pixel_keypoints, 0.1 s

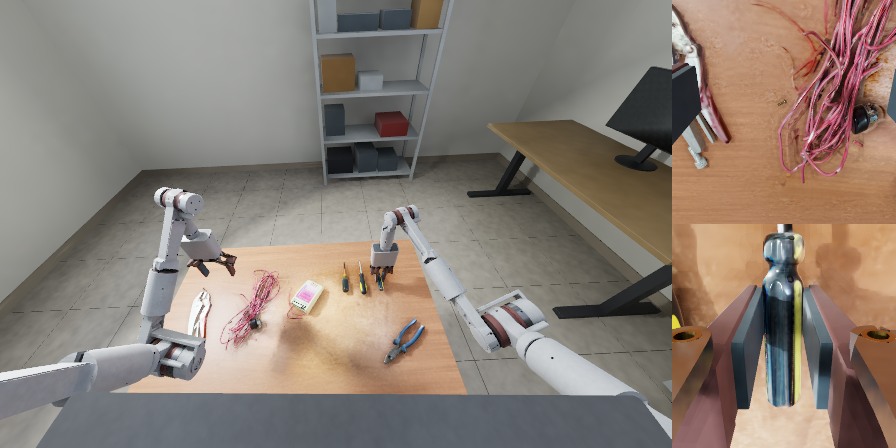R 170 211 891, 3 71 71, 100 -5 0, 17. L -376 164 746, 3 71 70, 100 -3 -2, 78. Base. Camera 816, -3 -71 -70

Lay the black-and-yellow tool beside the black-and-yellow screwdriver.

R547559514542586511546585511 L370541500 B500500500
